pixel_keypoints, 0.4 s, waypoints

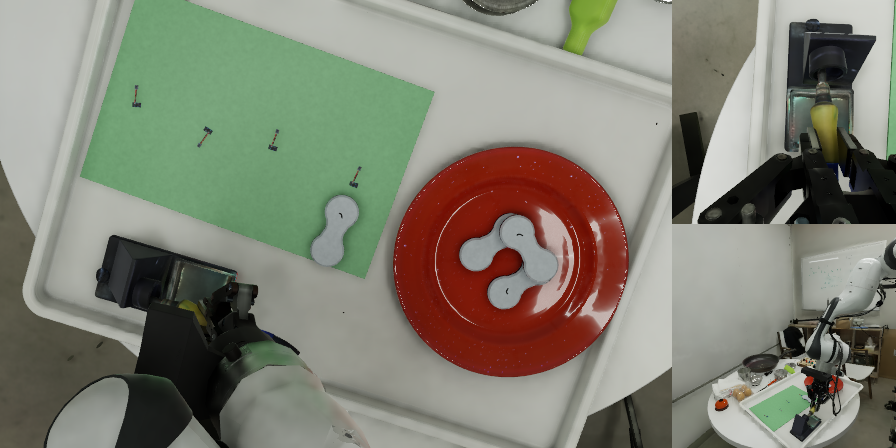R -128 95 809, -38 -25 89, 25 -95 -16, 18. Camera 855, -3 15 -99

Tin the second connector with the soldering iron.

R391701505355646502360618505
